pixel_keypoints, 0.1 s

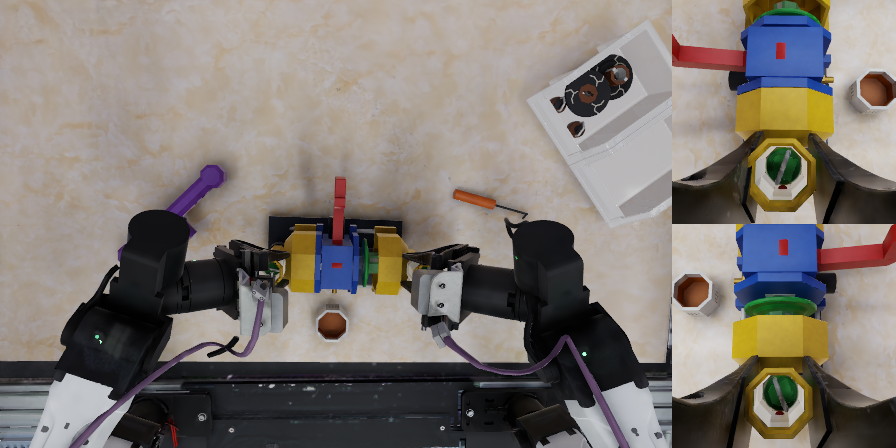R 98 64 658, -87 -10 48, 5 -99 -12, 35. L -72 59 651, 85 -6 52, -1 99 12, 35. Camera 783, 3 11 -99

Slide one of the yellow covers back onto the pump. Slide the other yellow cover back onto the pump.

R656592500563582495564559501 L357579501448576496448554502
